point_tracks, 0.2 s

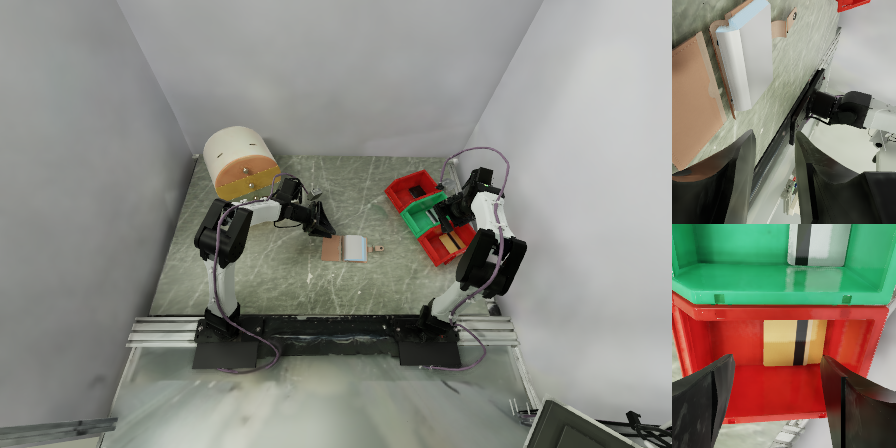R 398 2 1002, -10 18 98, 88 -44 17, 62. L -20 27 1004, 88 27 39, 47 -46 -75, 24. Camera 956, 3 -52 -85
0: (470.2, 217.9, 0.885)
1: (441.4, 229.9, 0.995)
2: (460.6, 219.5, 1.009)
10: (297.9, 222.5, 0.957)
11: (333.2, 229.0, 0.987)
12: (327.3, 234.7, 1.020)

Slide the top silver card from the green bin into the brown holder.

0: (463.7, 208.6, 0.899)
1: (436.9, 216.7, 1.013)
2: (453.2, 208.6, 1.022)
10: (297.9, 222.5, 0.957)
11: (333.2, 229.0, 0.987)
12: (327.4, 234.7, 1.020)
